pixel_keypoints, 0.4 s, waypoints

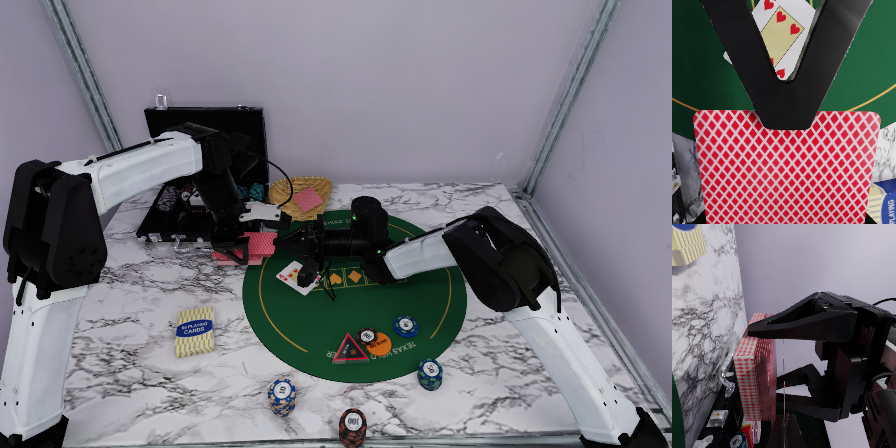R -114 38 754, -100 0 -3, 2 -77 -64, 0. L -187 51 764, 17 75 64, 2 65 -76, 63. Camera 637, 1 -76 -65

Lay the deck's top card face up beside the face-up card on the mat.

R515520486455522478456511478 L387467501405556504411518498
